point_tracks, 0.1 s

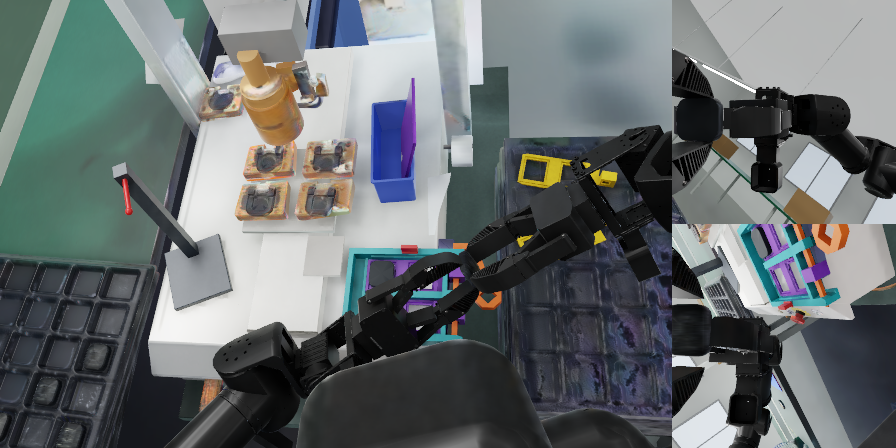R 176 55 841, -77 49 39, -9 53 -84, 56. L 160 63 848, 78 -57 -26, 63 69 36, 37. Camera 967, -18 -47 -86
0: (562.5, 220.4, 0.793)
1: (473.4, 250.9, 0.873)
2: (478.3, 285.9, 0.809)
10: (386.9, 323.8, 0.880)
11: (474.9, 288.4, 0.859)
12: (449.9, 258.7, 0.838)

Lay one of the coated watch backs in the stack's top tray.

0: (562.5, 220.7, 0.794)
1: (473.4, 251.7, 0.871)
2: (478.2, 285.3, 0.810)
10: (386.9, 323.7, 0.880)
11: (466.7, 278.7, 0.852)
12: (457.9, 268.2, 0.845)
